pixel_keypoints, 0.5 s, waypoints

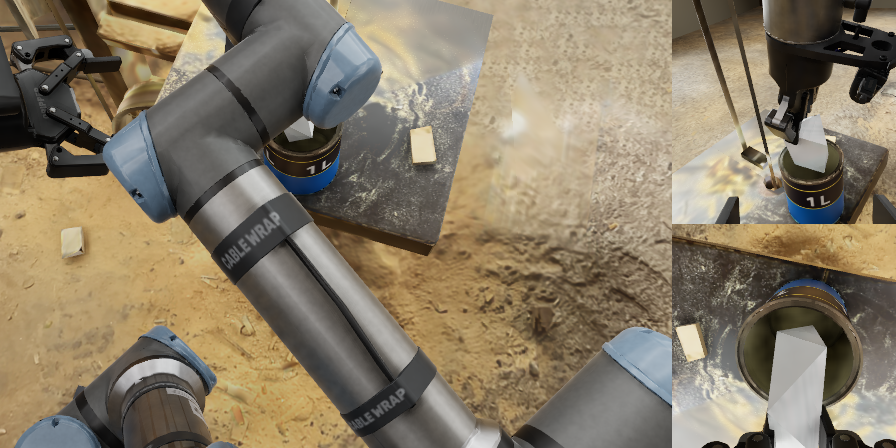R -49 -176 815, 14 14 98, -99 -5 14, 30. L -216 -133 704, 80 -20 57, 38 90 -20, 88. Camera 1586, 4 -25 -97

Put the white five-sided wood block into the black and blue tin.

R446260548473314544459313539 L179332499314377500285253498
